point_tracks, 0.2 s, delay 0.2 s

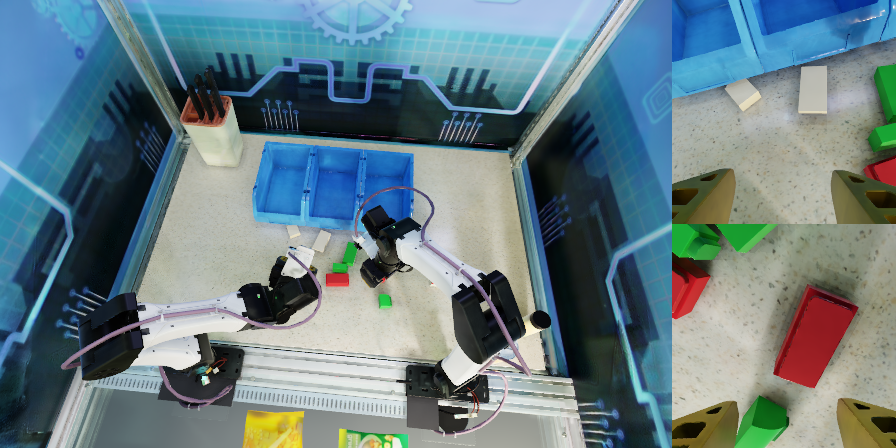R 116 134 963, -9 46 89, 78 -52 34, 53. L -96 105 918, 14 -44 89, 94 34 2, 47. Camera 980, 1 -46 -89
0: (388.9, 257.2, 0.856)
1: (369.0, 281.7, 0.950)
2: (389.3, 266.2, 0.975)
10: (286.0, 293.7, 0.812)
11: (310.9, 269.5, 0.919)
12: (286.1, 260.5, 0.918)

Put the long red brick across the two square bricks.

0: (383.4, 245.9, 0.866)
1: (365.0, 267.8, 0.967)
2: (390.7, 260.9, 0.977)
10: (286.0, 293.7, 0.812)
11: (311.0, 269.6, 0.919)
12: (286.0, 260.5, 0.918)
